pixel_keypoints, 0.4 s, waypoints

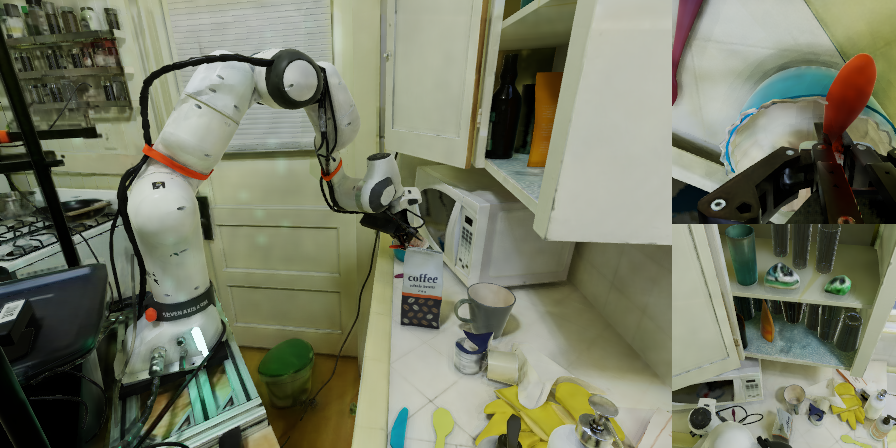R 233 74 1110, 34 77 54, -65 -23 72, 9. Camera 529, -4 -93 -37

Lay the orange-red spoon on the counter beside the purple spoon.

R558469474569514479565513473
